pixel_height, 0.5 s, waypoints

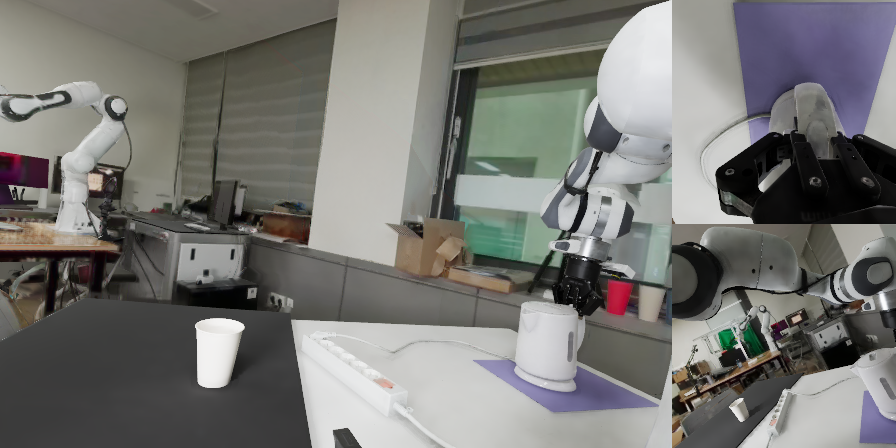R 629 211 959, -12 99 -1, 28 3 -96, 21. Camera 357, 0 4 100, 99 -13 0

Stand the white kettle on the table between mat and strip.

R563299210502523502479
